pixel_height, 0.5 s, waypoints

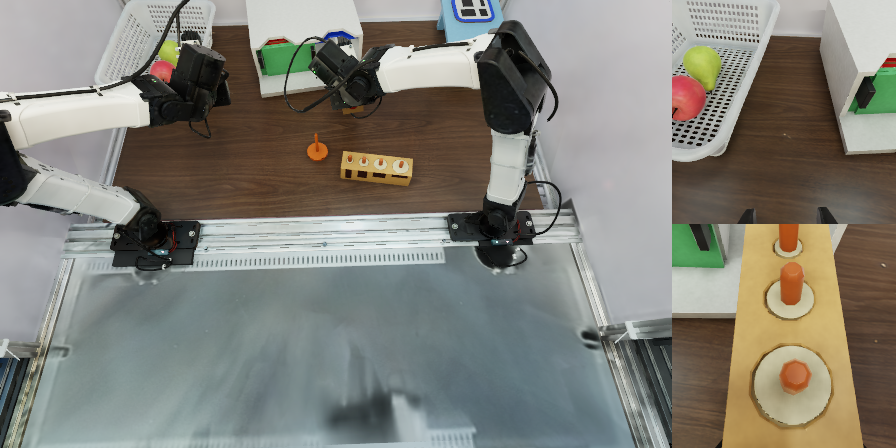R 33 635 629, -1 72 69, 99 -11 13, 52. L -296 575 600, -15 51 85, 99 2 16, 30. Camera 746, 0 92 39, 100 0 0

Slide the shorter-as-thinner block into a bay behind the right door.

R338088100500495511459 L210082171499499500501
